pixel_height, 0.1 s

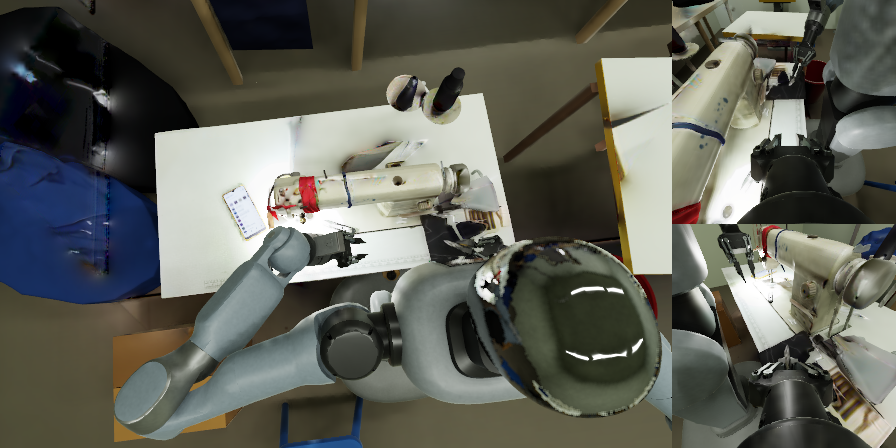R 345 1090 139, -66 70 26, 37 1 93, 11. L 67 1021 123, 61 79 10, 16 1 -99, 30. Camera 1136, -1 98 18, 100 1 0

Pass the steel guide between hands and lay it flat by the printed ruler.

R448246053501491501489 L365249115500500500499
